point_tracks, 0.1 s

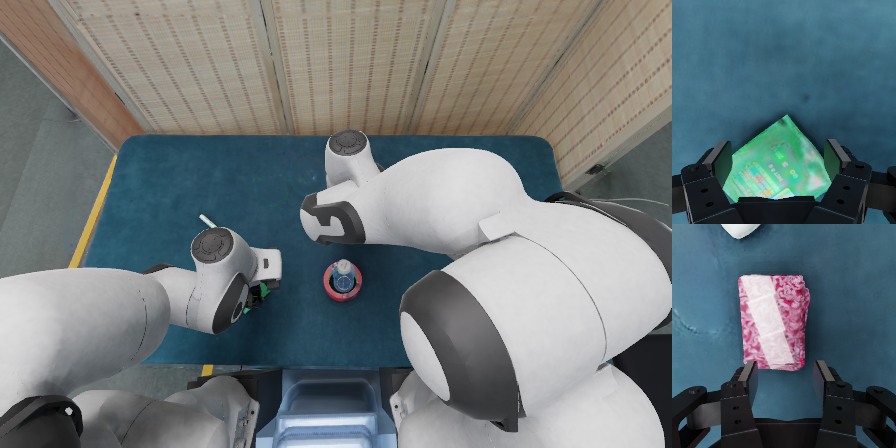R 28 -19 891, 2 39 92, 95 27 -14, 42. L -199 158 853, 2 38 93, 11 92 -38, 66. Camera 903, -2 -37 -93
0: (346.6, 196.3, 0.780)
1: (335.4, 214.1, 0.895)
2: (357.2, 220.2, 0.886)
10: (246.6, 274.1, 0.742)
11: (259.5, 301.9, 0.837)
12: (258.9, 269.0, 0.869)

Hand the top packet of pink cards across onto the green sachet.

0: (344.0, 197.3, 0.782)
1: (333.0, 214.1, 0.897)
2: (355.0, 220.2, 0.889)
10: (246.5, 274.2, 0.742)
11: (259.5, 301.9, 0.836)
12: (258.9, 268.9, 0.869)
